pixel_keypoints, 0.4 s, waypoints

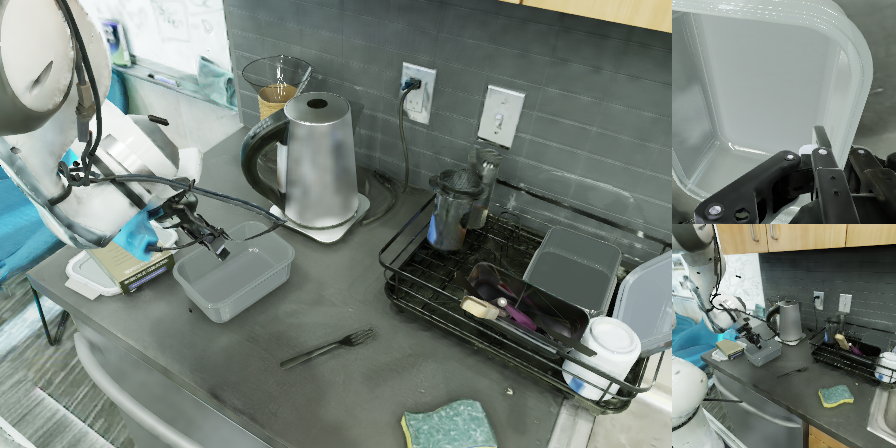R -204 49 937, 42 60 68, -68 -29 67, 9. Camera 695, 0 -75 -66

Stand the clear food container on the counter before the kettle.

R344476502391541504385536498
